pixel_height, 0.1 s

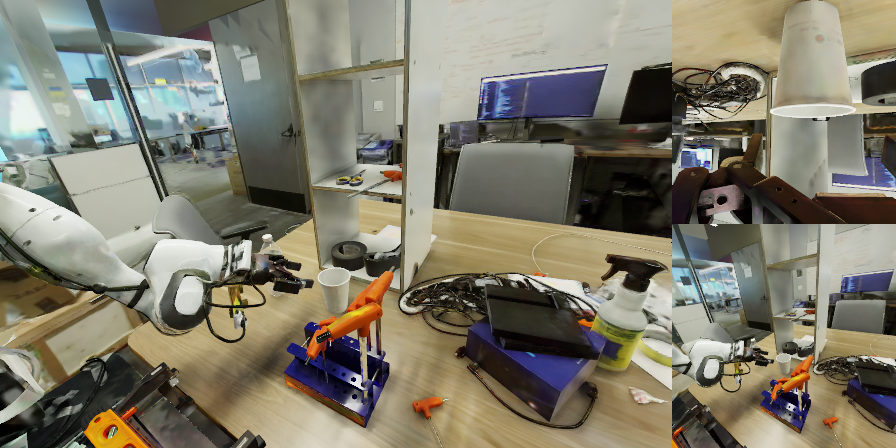R -109 411 591, 80 47 38, -44 1 90, 82. Camera 553, -3 42 91, 100 8 0

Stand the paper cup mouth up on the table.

R307275142500500500499
